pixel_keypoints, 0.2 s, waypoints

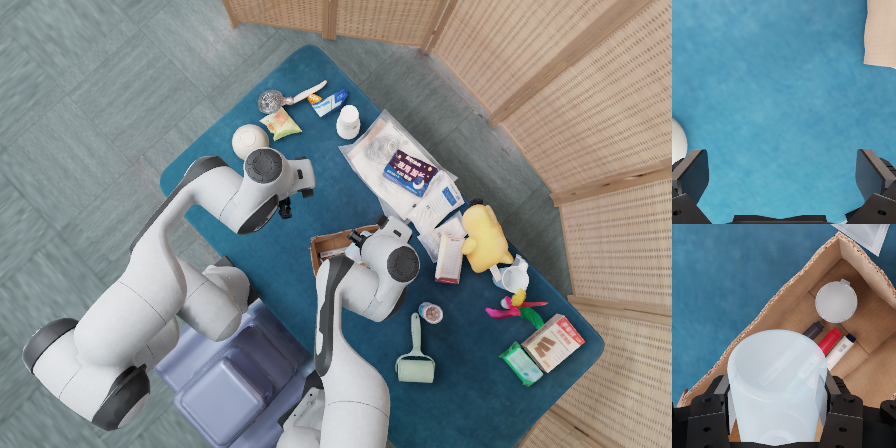R 74 54 1179, -18 -8 98, 80 57 19, 43. L -137 -82 1137, -1 8 100, 20 98 -8, 85. Camera 1418, 0 -8 -100

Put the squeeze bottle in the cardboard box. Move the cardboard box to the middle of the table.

R538540508523527510530534504 L442441500452480500444426500
